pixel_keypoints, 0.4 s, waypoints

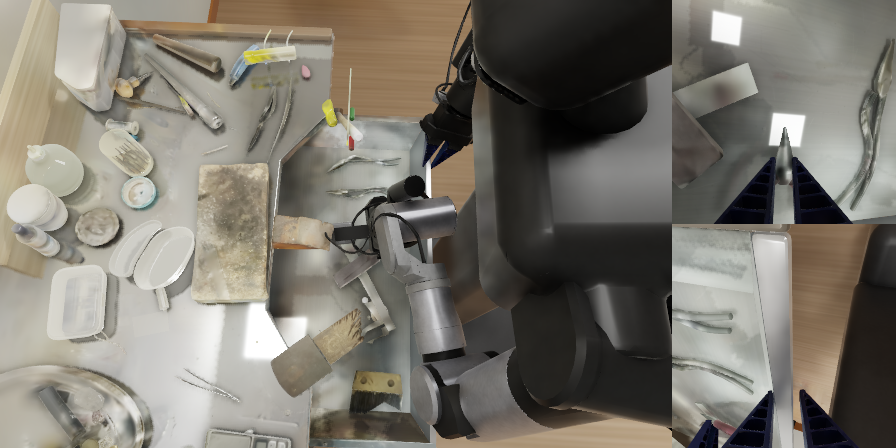R 213 -140 1073, -35 59 72, 93 17 31, 21. L 78 10 1027, -21 6 98, -12 -99 3, 14. Camera 780, 0 -33 -94

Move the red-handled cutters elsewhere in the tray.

R622352502588407503600412501 L552506516533494515536528514
